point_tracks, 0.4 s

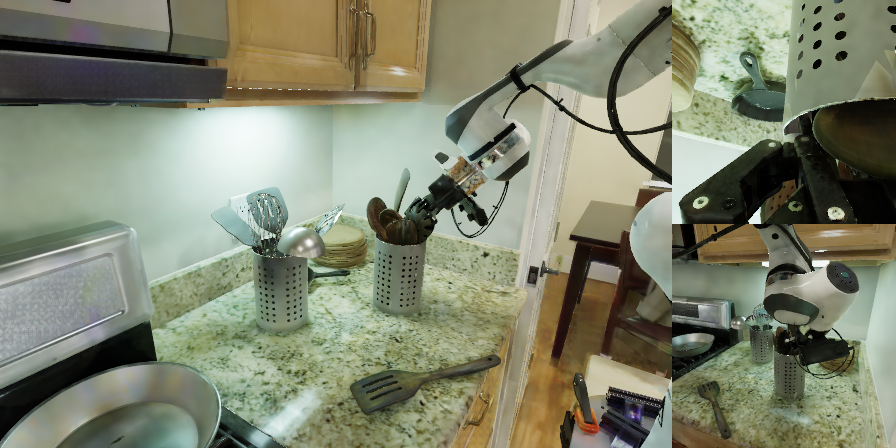R 156 18 947, -71 65 25, 2 38 -93, 23. Camera 495, 1 -95 -32
0: (439.2, 198.0, 0.917)
1: (399.0, 228.0, 0.967)
2: (402.1, 235.0, 0.927)

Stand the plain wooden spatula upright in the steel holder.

0: (439.1, 196.7, 0.917)
1: (399.7, 228.5, 0.957)
2: (401.1, 231.7, 0.938)
